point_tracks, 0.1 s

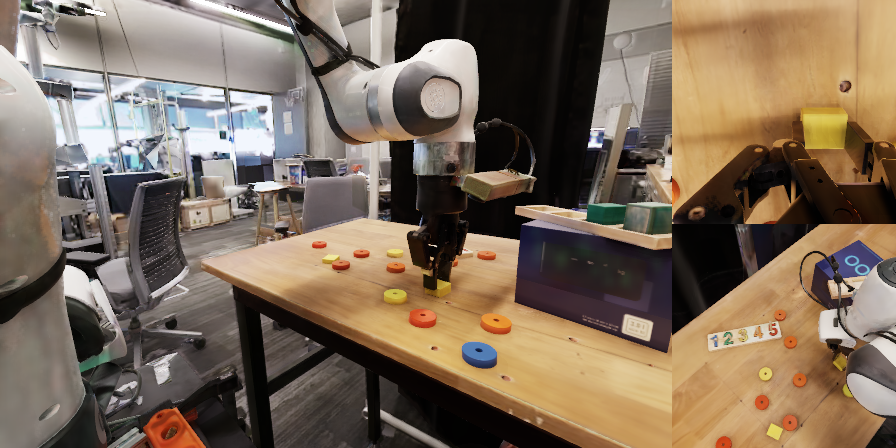R 165 89 538, 3 98 21, -75 16 -64, 32. Camera 232, -3 -98 -21
0: (440.1, 206.0, 0.512)
1: (446.4, 275.0, 0.554)
2: (428.5, 283.6, 0.521)

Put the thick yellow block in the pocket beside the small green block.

0: (447.3, 170.5, 0.497)
1: (448.3, 246.4, 0.528)
2: (440.4, 248.9, 0.516)
